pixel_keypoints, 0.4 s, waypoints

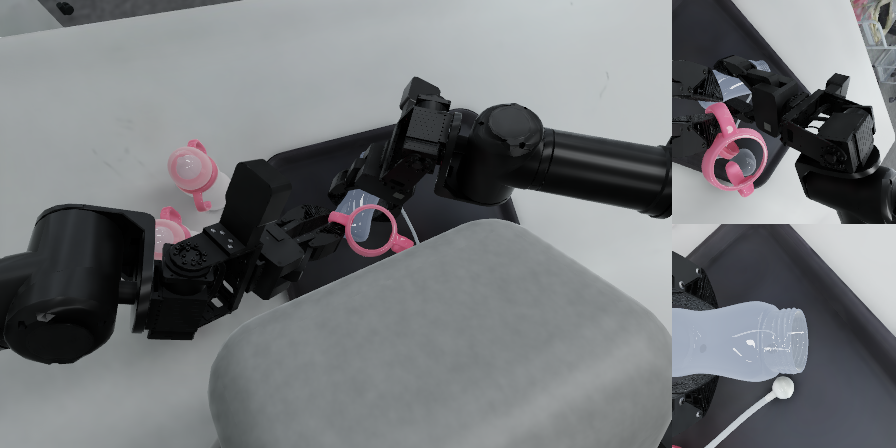R 32 -25 815, -30 34 89, 91 38 17, 59. L -3 -4 637, 58 -28 77, 72 62 -32, 10. Camera 826, 0 -17 -98

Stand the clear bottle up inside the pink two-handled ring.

R549434494509471497529484490 L437538500503502502493488497
